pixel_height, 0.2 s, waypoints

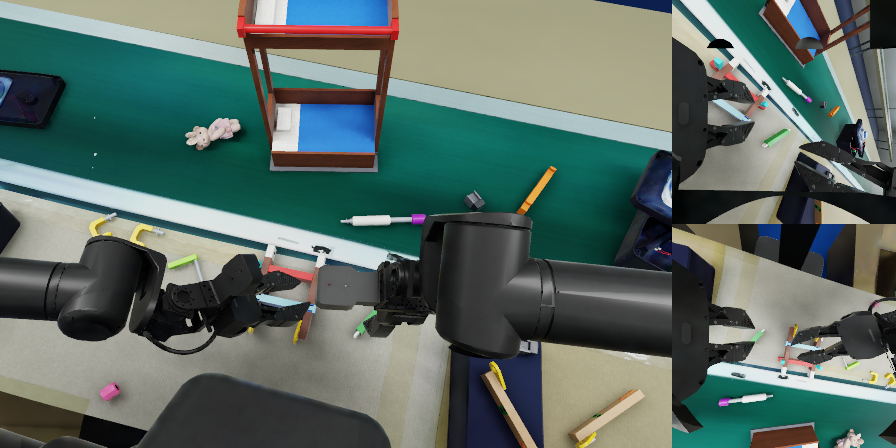R 60 736 157, -19 98 3, 2 -2 100, 26. L -71 804 202, 61 73 30, 42 2 -91, 38. Camera 881, 0 92 39, 100 0 0

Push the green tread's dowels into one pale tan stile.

R413322156501492497501 L335310079499478497501
